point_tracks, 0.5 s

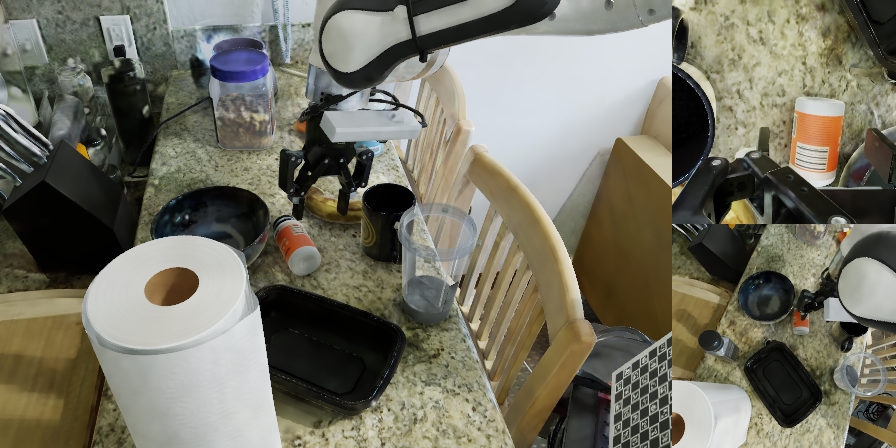R -23 -16 856, -14 89 43, -86 10 -50, 72. Camera 628, 0 -77 -63
0: (331.3, 136.1, 0.804)
1: (346.8, 210.4, 0.879)
2: (292.5, 216.3, 0.833)

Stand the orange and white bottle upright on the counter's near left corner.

0: (322.5, 135.4, 0.829)
1: (334.3, 210.7, 0.898)
2: (280.4, 211.8, 0.852)
